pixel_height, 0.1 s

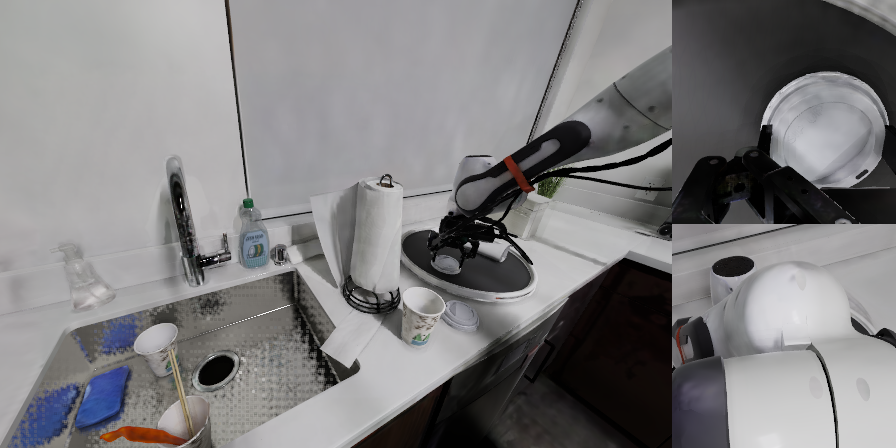R 383 430 666, -1 100 1, -94 -1 34, 77. Camera 473, 2 42 91, 100 -5 0

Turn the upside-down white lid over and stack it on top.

R450256081498500499487
